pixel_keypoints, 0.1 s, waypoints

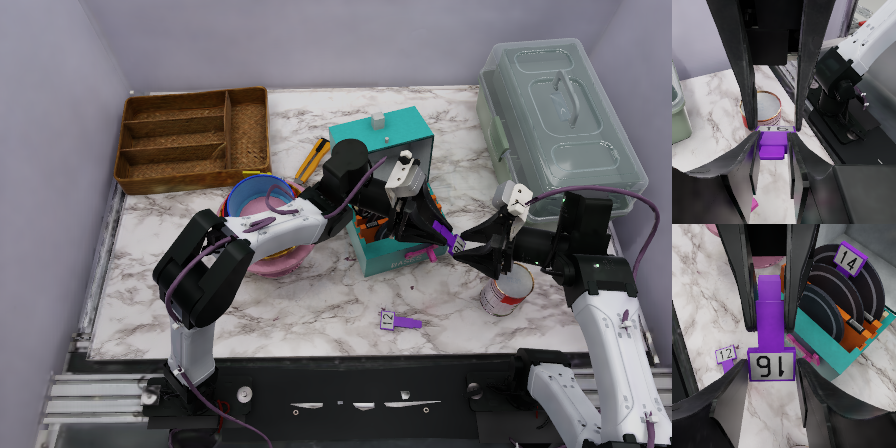R 218 35 818, -87 -19 45, 41 -79 45, 37. L 179 11 812, 91 34 -22, -41 79 -46, 19. Camera 956, -1 -48 -88

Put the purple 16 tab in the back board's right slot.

R699556502619560496631506507 L540475500603517505607502494
